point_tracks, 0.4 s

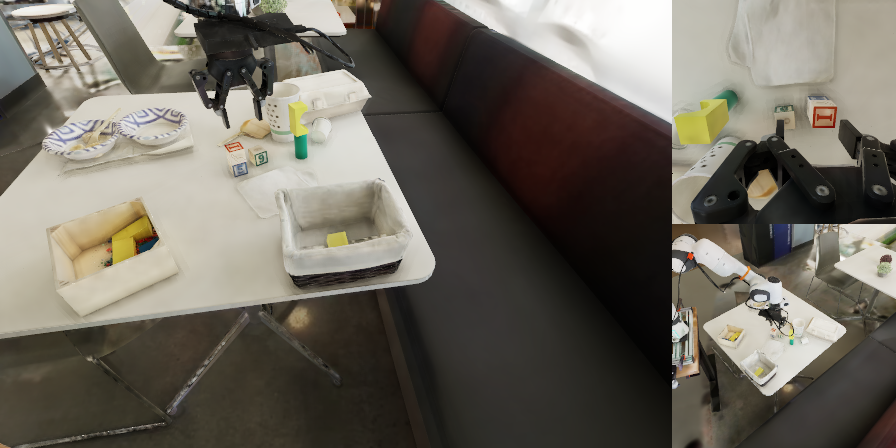R -176 -198 620, -1 72 69, -85 35 -38, 60. Camera 408, 2 -72 -69
0: (229.0, 49.4, 0.537)
1: (262.5, 114.0, 0.635)
2: (221.8, 123.9, 0.604)

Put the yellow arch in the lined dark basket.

0: (284.1, -5.1, 0.527)
1: (307.9, 70.1, 0.624)
2: (268.1, 75.7, 0.595)
